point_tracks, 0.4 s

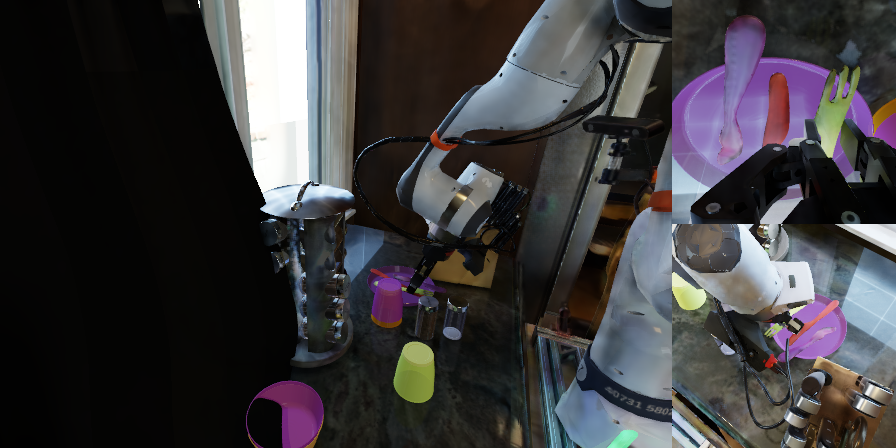R 200 161 846, -32 80 51, -48 33 -81, 20. Camera 532, 1 -92 -40
0: (435.1, 251.2, 0.785)
1: (415.4, 282.5, 0.863)
2: (410.9, 289.9, 0.830)

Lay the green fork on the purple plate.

0: (436.3, 256.5, 0.788)
1: (416.3, 289.0, 0.859)
2: (414.1, 292.9, 0.842)
